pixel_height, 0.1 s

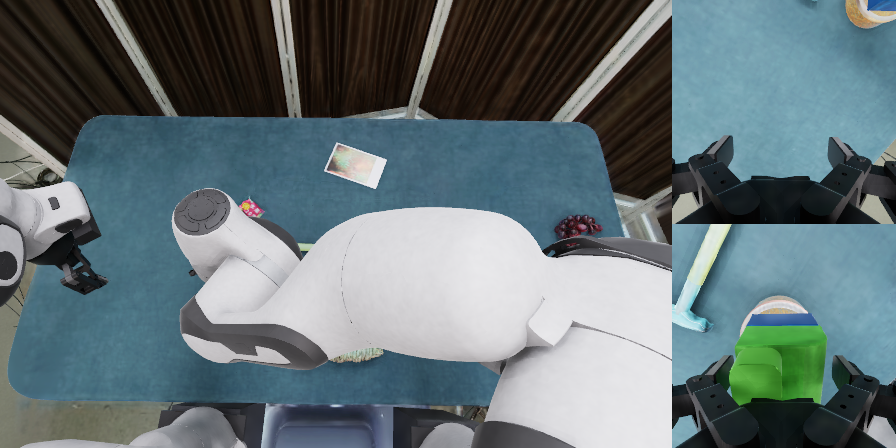R -193 756 152, -10 99 -9, 53 -2 -84, 84. L -432 672 185, 0 100 0, 53 0 -85, 85. Camera 864, 1 93 36, 100 -1 0

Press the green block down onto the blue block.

R236287112502500500501 L092261192500500500499
